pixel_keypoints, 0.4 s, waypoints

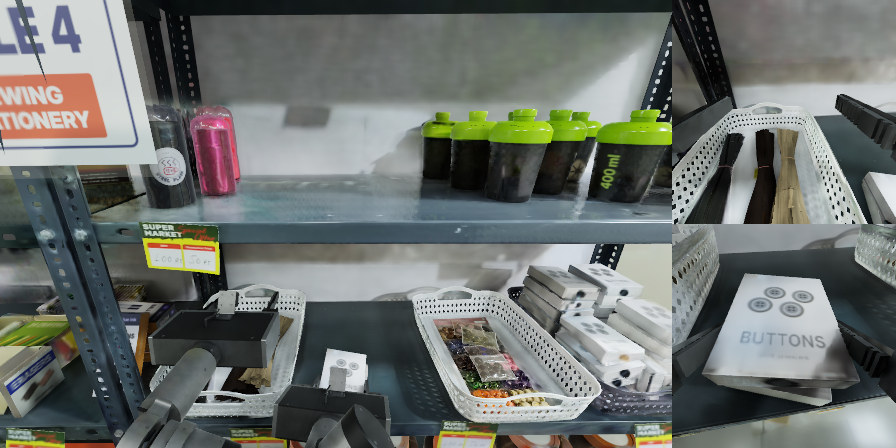R 12 306 560, 12 18 98, 99 4 -13, 85. L -165 140 561, 4 -19 98, 100 1 -4, 92. Base. Camera 516, -1 -94 -33

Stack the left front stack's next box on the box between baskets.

R499777503489733498525739506 L389660500443609500387608500 B500500500
